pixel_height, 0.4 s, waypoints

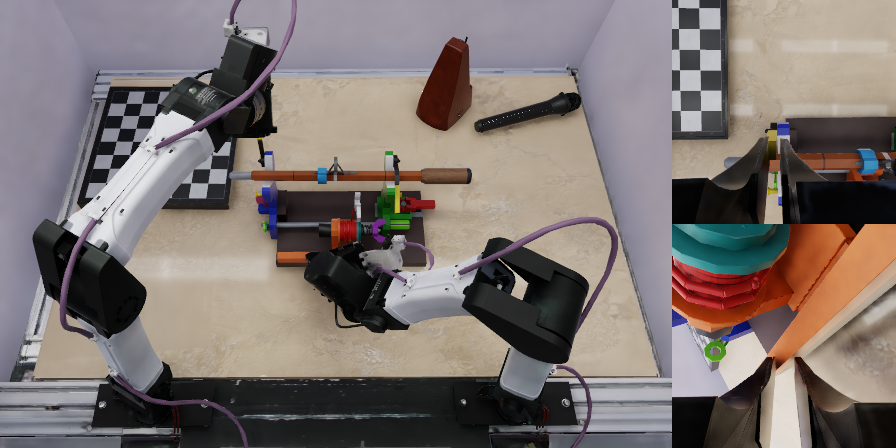R -46 914 418, -23 59 77, 33 79 -51, 15. L -141 711 580, -1 69 72, 100 1 0, 7. Camera 957, -1 88 48, 100 1 0

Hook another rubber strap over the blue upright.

R317260038499500498499 L255134244499501499496
